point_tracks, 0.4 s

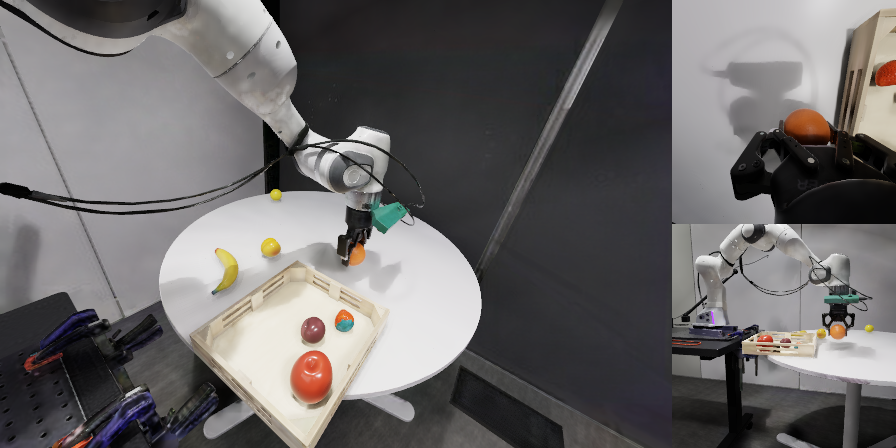R 47 96 695, -10 87 48, -59 34 -73, 67. Camera 476, 11 -87 -47
0: (358.6, 220.8, 0.637)
1: (360.4, 251.4, 0.727)
2: (343.9, 264.8, 0.664)

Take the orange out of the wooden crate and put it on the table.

0: (358.5, 231.3, 0.663)
1: (356.4, 262.9, 0.736)
2: (347.6, 270.0, 0.702)
